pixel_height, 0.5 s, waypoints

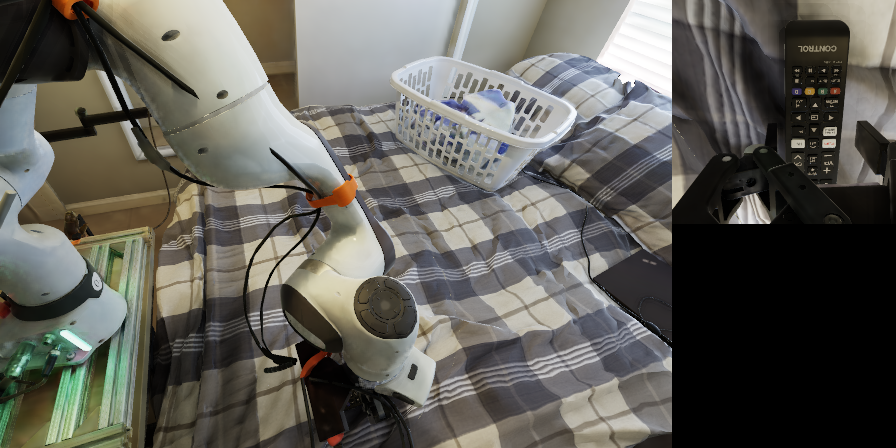R 76 657 212, 3 100 9, -32 -7 94, 61. Camera 779, 3 72 69, 100 -4 0

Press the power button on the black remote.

R387370171500502493456
